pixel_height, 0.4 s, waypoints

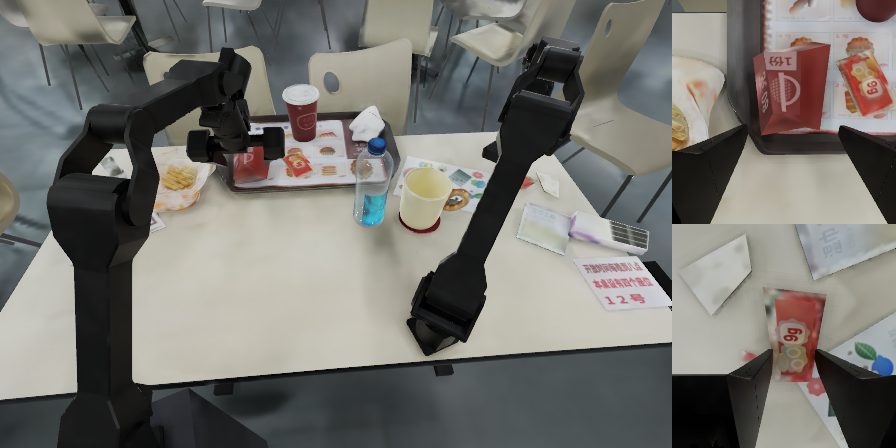R 404 507 576, 10 99 -13, -77 -1 -63, 36. L -196 473 554, -2 94 35, 100 0 6, 85. Camera 547, 0 78 63, 100 0 0

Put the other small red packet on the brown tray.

R485158047502448504494 L246162074500500500501
